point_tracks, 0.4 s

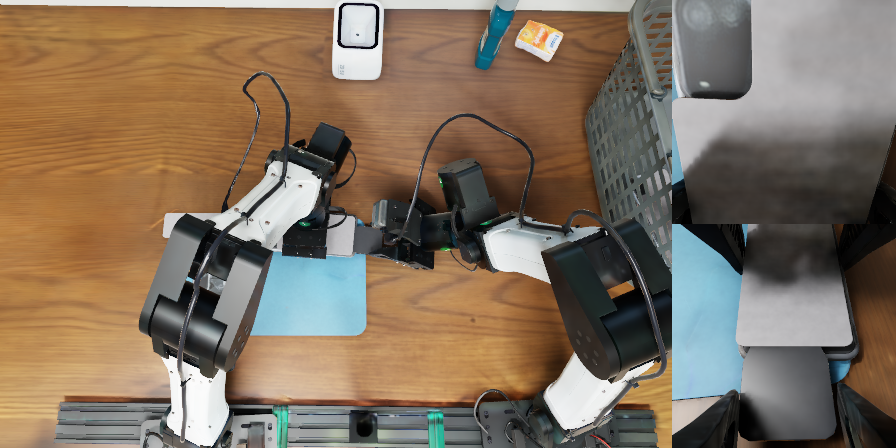R 68 26 928, -80 11 59, 8 -96 28, 46. L -46 12 945, -2 31 95, 8 -95 31, 76. Camera 919, 0 -31 -95
0: (443.8, 232.3, 0.856)
1: (376.1, 259.1, 0.918)
2: (378.6, 220.3, 0.937)
10: (306.7, 206.5, 0.831)
11: (311.4, 204.4, 0.960)
12: (306.1, 258.6, 0.930)

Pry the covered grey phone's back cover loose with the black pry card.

0: (447.7, 236.1, 0.853)
1: (380.2, 258.0, 0.919)
2: (383.0, 226.8, 0.935)
10: (309.6, 207.7, 0.834)
11: (315.2, 209.8, 0.961)
12: (310.3, 256.1, 0.934)
